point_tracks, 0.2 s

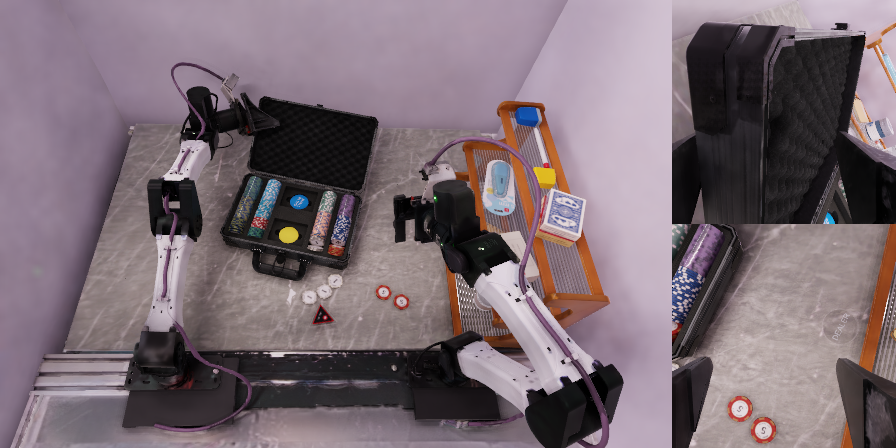R 176 -10 883, -20 -39 90, 98 -16 15, 86. L -183 -282 1132, 89 -32 32, 36 8 -93, 86. Camera 951, 4 -52 -85
0: (440.4, 242.9, 0.775)
1: (393.5, 223.0, 0.875)
2: (439.4, 215.5, 0.891)
10: (228.9, 133.9, 1.093)
11: (275.0, 120.3, 1.083)
12: (266.9, 126.0, 1.181)

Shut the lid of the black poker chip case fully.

0: (440.3, 242.9, 0.775)
1: (393.4, 223.0, 0.874)
2: (439.3, 215.4, 0.890)
10: (229.1, 135.6, 1.097)
11: (275.0, 122.1, 1.087)
12: (267.0, 128.0, 1.185)
